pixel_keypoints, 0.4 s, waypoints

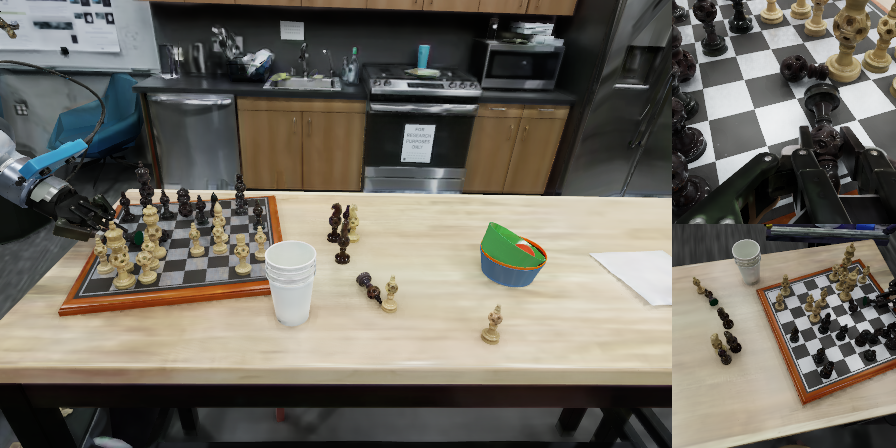R -441 22 834, 83 53 16, -14 48 -87, 26. Camera 481, 3 -87 -49

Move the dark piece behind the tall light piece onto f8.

R219443471280489460274496486
